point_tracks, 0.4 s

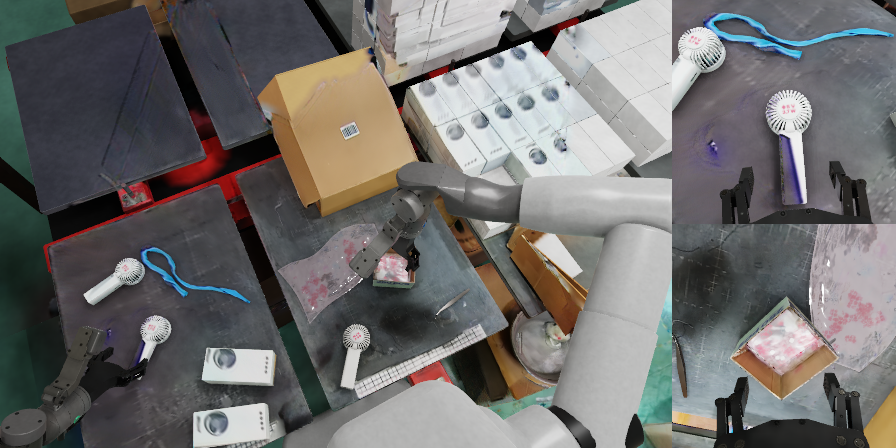R 133 70 1003, -3 46 89, -71 -64 31, 71. L -436 278 936, 18 -23 96, 96 26 -12, 72. Camera 1043, 0 -43 -90
0: (405.0, 231.2, 0.896)
1: (411.5, 269.1, 0.989)
2: (380.9, 242.0, 1.017)
10: (84.8, 391.6, 0.822)
11: (146.4, 364.6, 0.931)
12: (106.3, 351.5, 0.942)

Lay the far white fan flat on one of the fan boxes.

0: (404.9, 231.4, 0.896)
1: (411.7, 269.5, 0.988)
2: (380.6, 242.1, 1.016)
10: (94.2, 385.0, 0.847)
11: (147.9, 357.7, 0.957)
12: (119.9, 348.4, 0.965)
